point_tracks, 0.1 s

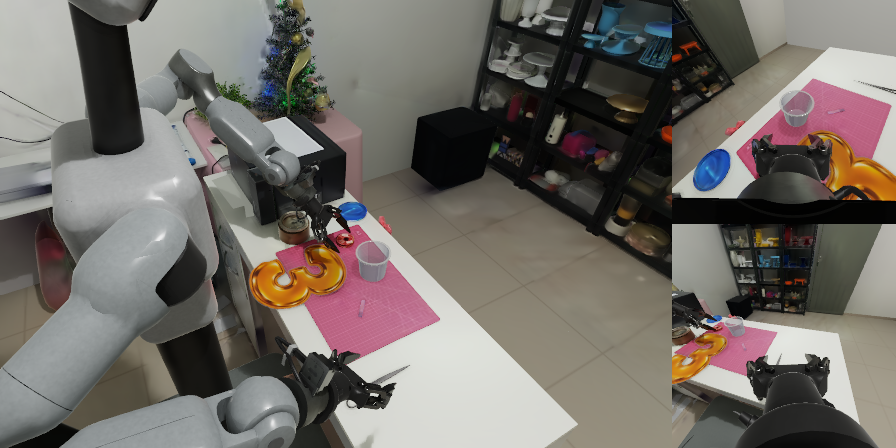R 77 281 816, 57 7 82, 72 43 -54, 89. L 23 51 1260, 63 70 34, -38 66 -65, 88. Camera 926, 0 -77 -64
0: (341.1, 385.0, 0.718)
1: (354.8, 353.1, 0.846)
2: (398.8, 388.2, 0.787)
10: (317.7, 212.7, 1.219)
11: (336.8, 254.0, 1.225)
12: (350.2, 229.0, 1.295)

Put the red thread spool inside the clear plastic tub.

10: (322.3, 203.4, 1.232)
11: (335.1, 246.4, 1.246)
12: (352.5, 222.4, 1.310)
